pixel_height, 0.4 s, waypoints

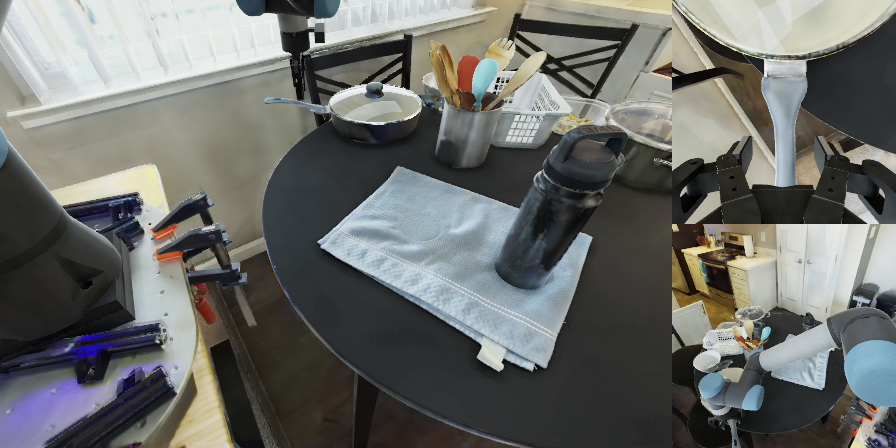R -114 366 942, 0 100 0, 2 0 -100, 55. Camera 484, -2 69 72, 100 4 0

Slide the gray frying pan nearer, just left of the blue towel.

R303104077500500500501
